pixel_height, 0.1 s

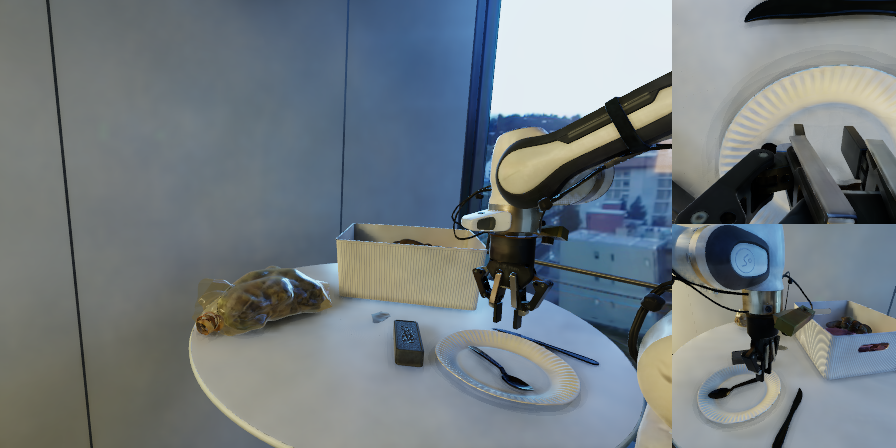R 333 267 601, 3 100 -3, 63 -4 -78, 33. Camera 338, 0 15 99, 100 -3 0

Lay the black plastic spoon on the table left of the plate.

R500328073496436503499
